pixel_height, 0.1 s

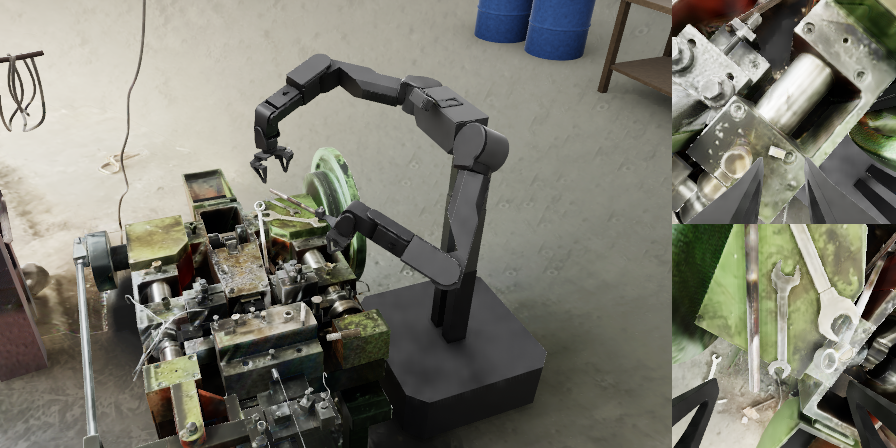R -216 1032 1817, 13 99 -11, -65 0 -76, 99. L -8 1117 1501, -37 90 22, 47 -2 88, 32. Camera 1155, 0 56 83, 100 0 0

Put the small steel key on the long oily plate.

R275175124499500500501 L333251032496501498501
